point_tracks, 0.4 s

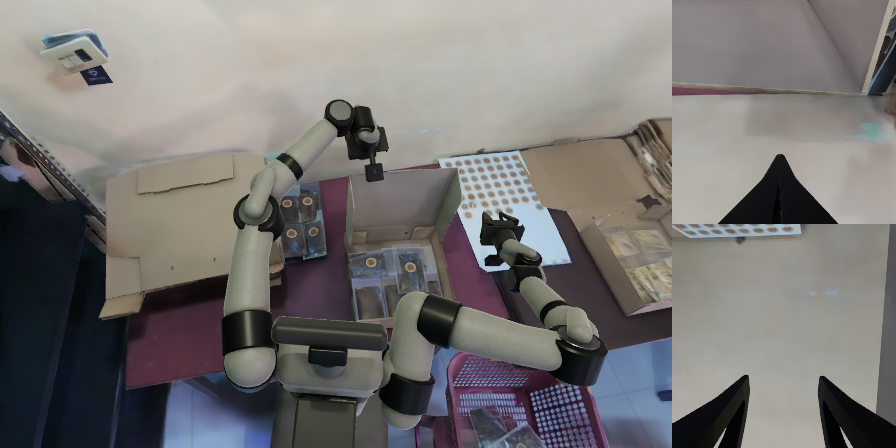R 439 -23 1141, 0 -63 77, -100 -1 0, 44. L 71 -184 1104, -7 27 96, -98 16 -12, 0. Camera 1263, 1 -52 -86
0: (506.3, 244.4, 1.048)
1: (504.0, 215.8, 1.141)
2: (481.2, 215.6, 1.141)
10: (368.7, 134.8, 0.989)
11: (358.6, 156.7, 1.103)
12: (365.8, 155.7, 1.105)

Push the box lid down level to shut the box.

0: (506.9, 244.2, 1.049)
1: (504.9, 215.8, 1.142)
2: (482.1, 215.4, 1.143)
10: (371.5, 137.7, 0.995)
11: (362.0, 160.0, 1.109)
12: (369.2, 159.0, 1.111)
